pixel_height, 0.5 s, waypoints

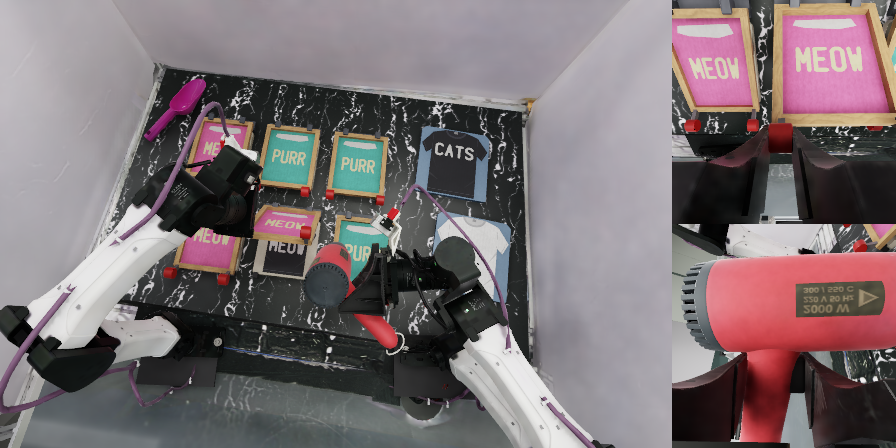R 24 605 55, -99 10 -4, 7 90 42, 54. L -181 656 203, 3 95 32, 99 1 -12, 20. Camera 856, 1 95 30, 100 -1 0

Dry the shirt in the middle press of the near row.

R357295264496504497481 L244248169508500498497
